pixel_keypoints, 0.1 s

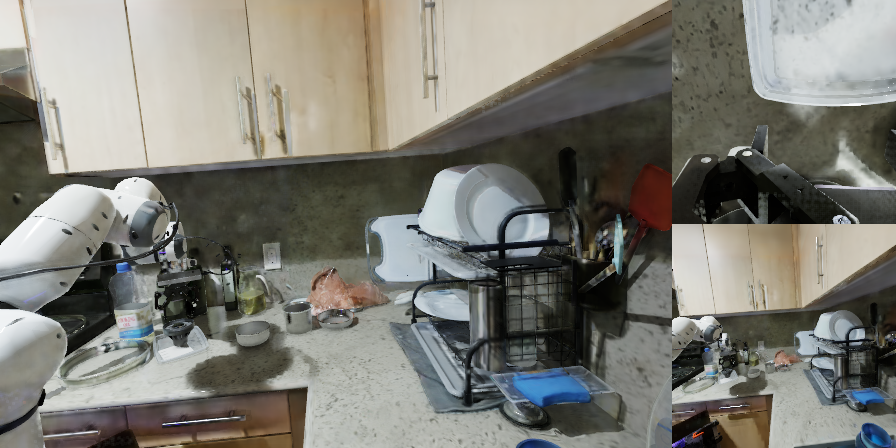R -571 336 1192, 5 99 10, -86 9 -50, 84. Camera 481, -7 -99 -11

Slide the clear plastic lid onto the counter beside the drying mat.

R342595510363636512330648511
